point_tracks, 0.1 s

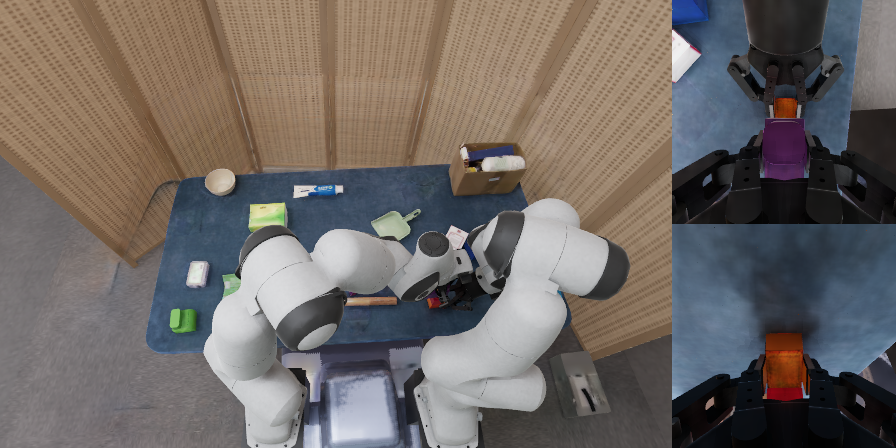R 355 249 1222, -62 49 61, 15 84 -52, 30. L 315 197 1125, 28 46 84, 16 84 -51, 30. Camera 1211, -2 -52 -86
0: (474.4, 285.3, 1.148)
1: (441.2, 292.2, 1.235)
2: (445.7, 306.5, 1.209)
10: (437.8, 275.0, 1.023)
11: (442.1, 296.4, 1.112)
12: (437.2, 281.0, 1.137)

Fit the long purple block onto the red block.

0: (474.4, 285.3, 1.148)
1: (442.5, 296.4, 1.227)
2: (444.3, 302.2, 1.217)
10: (437.3, 275.7, 1.026)
11: (440.0, 292.3, 1.122)
12: (438.0, 286.2, 1.133)
